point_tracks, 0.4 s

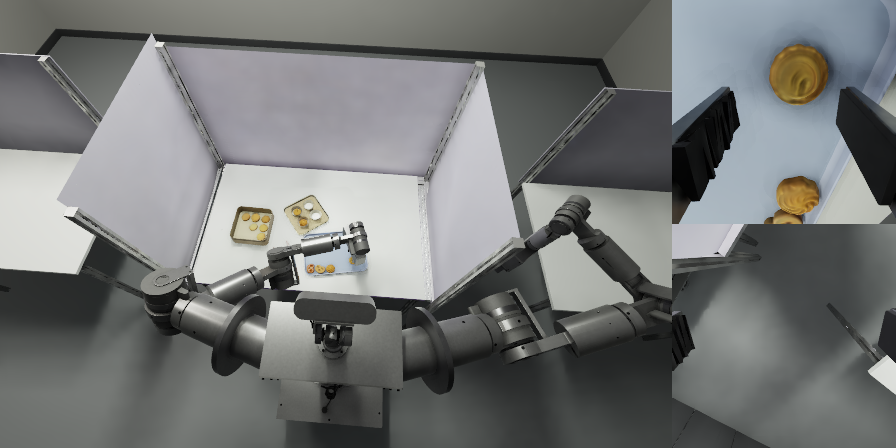R 625 138 1125, -1 45 90, 81 -52 26, 96. L 77 148 1461, -1 46 89, 34 84 -43, 50. Camera 1428, 1 -46 -89
0: (525.6, 249.5, 1.017)
1: (496.6, 270.7, 1.109)
2: (517.8, 253.0, 1.140)
10: (353.7, 245.1, 1.355)
11: (354.9, 261.8, 1.446)
12: (349.6, 248.8, 1.476)

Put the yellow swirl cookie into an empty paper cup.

10: (355.6, 246.7, 1.354)
11: (356.7, 263.4, 1.445)
12: (351.2, 250.2, 1.476)
